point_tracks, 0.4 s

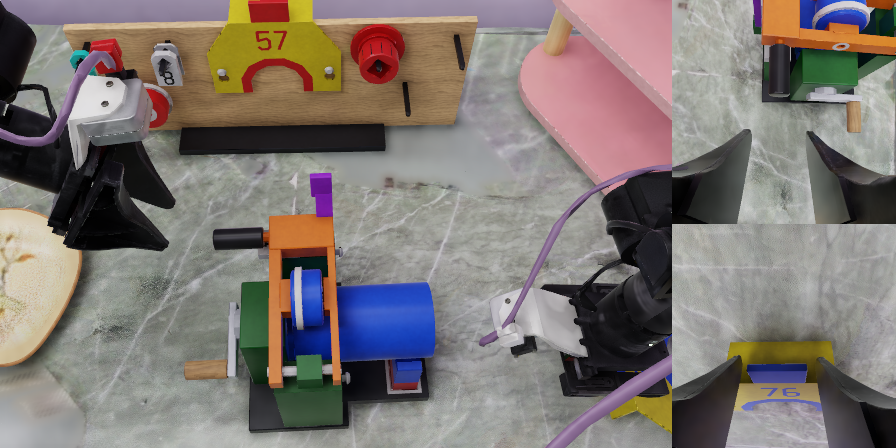R 278 145 675, -19 52 83, -6 -85 52, 59. L -162 -7 589, 84 29 45, 4 80 -59, 45. Camera 706, -1 -51 -86
0: (672.1, 316.3, 0.576)
1: (611.0, 400.0, 0.655)
2: (590.4, 327.2, 0.696)
10: (19.4, 173.7, 0.535)
11: (154.3, 246.2, 0.569)
12: (163.4, 189.1, 0.608)

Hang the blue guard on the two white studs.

0: (674.6, 316.8, 0.578)
1: (614.7, 401.1, 0.657)
2: (591.9, 327.8, 0.699)
10: (19.4, 173.7, 0.535)
11: (154.3, 246.5, 0.569)
12: (163.5, 188.9, 0.608)
